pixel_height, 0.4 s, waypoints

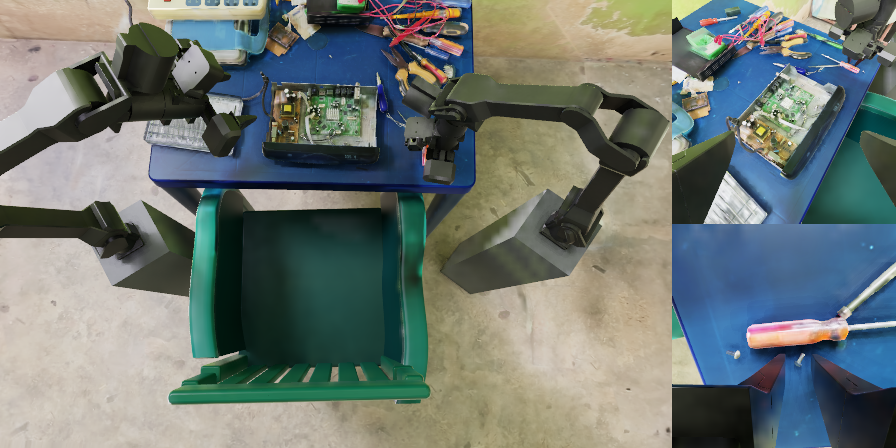R 221 885 364, 1 100 0, 18 0 98, 18. L -170 629 358, 63 67 40, 53 1 -85, 86. Camera 897, -1 98 22, 100 1 0

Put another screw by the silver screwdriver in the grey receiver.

R437154013500500500484 L237098269
